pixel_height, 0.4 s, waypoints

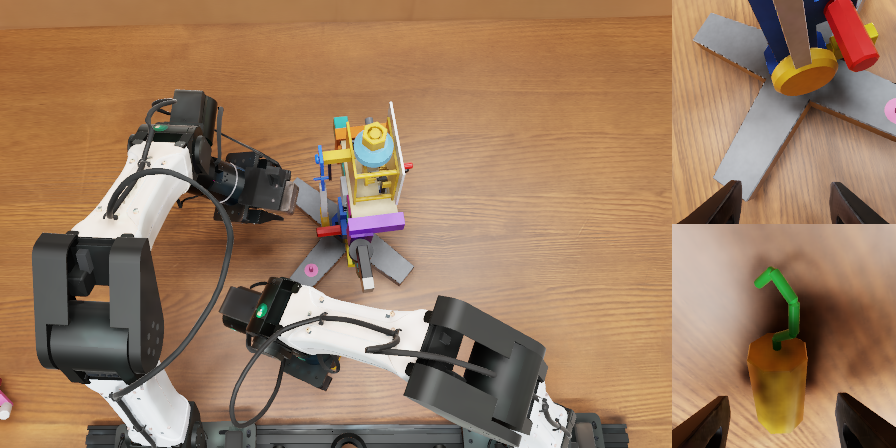R -6 886 104, 22 97 -10, 42 0 91, 56. L -86 815 328, 64 77 4, -17 19 -97, 45. Camera 913, 0 94 34, 100 0 0

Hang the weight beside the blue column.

R332358020500499498499 L278202098500500500499
